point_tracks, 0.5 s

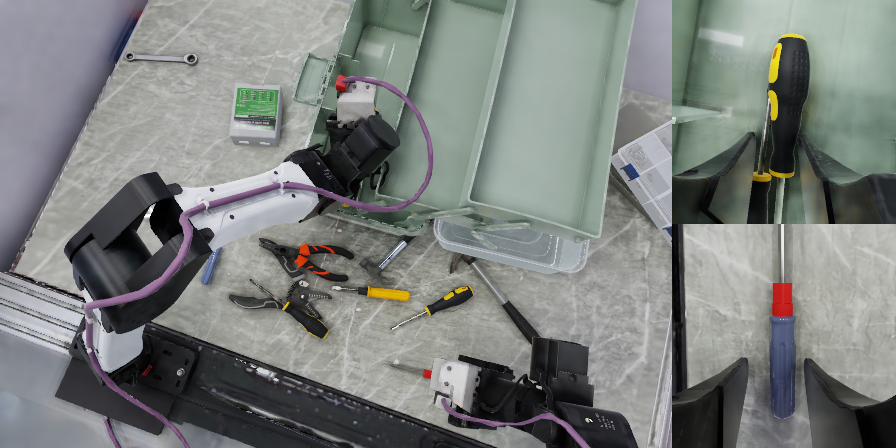R 200 260 697, -57 6 82, 23 -95 23, 41. L 48 -139 780, 21 -58 79, 98 7 -21, 32. Camera 763, 1 -21 -98
0: (529.9, 407.5, 0.598)
1: (457.0, 405.7, 0.690)
2: (463.3, 366.6, 0.704)
10: (350.5, 180.0, 0.685)
11: (377.2, 147.5, 0.775)
12: (348.6, 146.4, 0.786)

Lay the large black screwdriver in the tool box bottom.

0: (522.0, 402.6, 0.612)
1: (451.4, 400.8, 0.704)
2: (457.9, 362.3, 0.717)
10: (350.5, 179.2, 0.684)
11: (377.1, 146.5, 0.773)
12: (348.4, 145.5, 0.784)
